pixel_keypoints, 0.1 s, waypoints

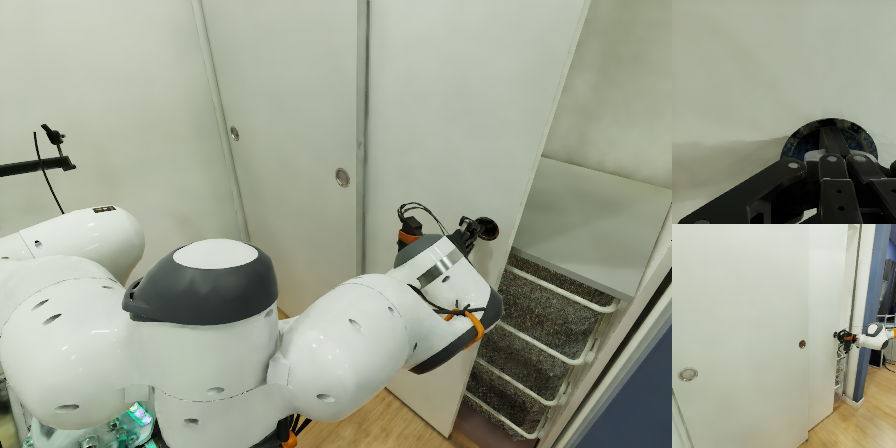R 334 11 817, 73 -39 56, 0 -82 -57, 0. Camera 511, -2 -83 -56

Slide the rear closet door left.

R586517563613490557614483563
